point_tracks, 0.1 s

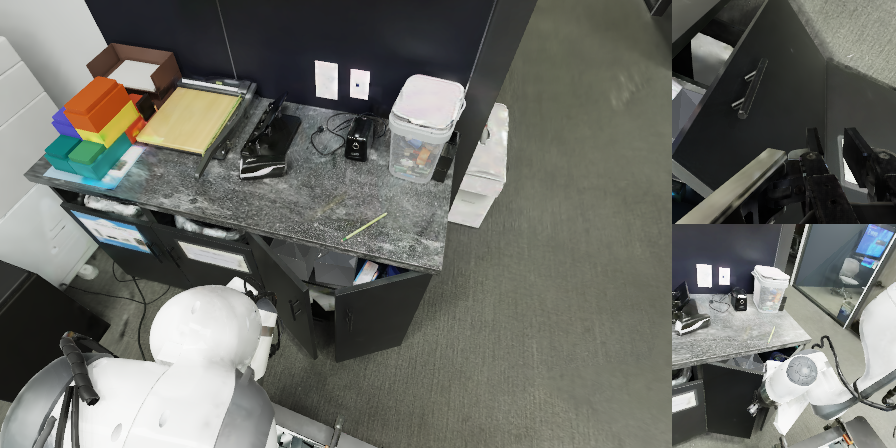R -232 251 987, 8 26 96, -98 20 3, 18. Camera 1017, 0 -58 -82
0: (233.2, 317.2, 0.872)
1: (255.9, 316.6, 0.986)
2: (242.0, 319.3, 0.988)

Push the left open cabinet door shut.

0: (246.5, 311.5, 0.917)
1: (265.3, 310.2, 1.034)
2: (254.0, 310.6, 1.036)
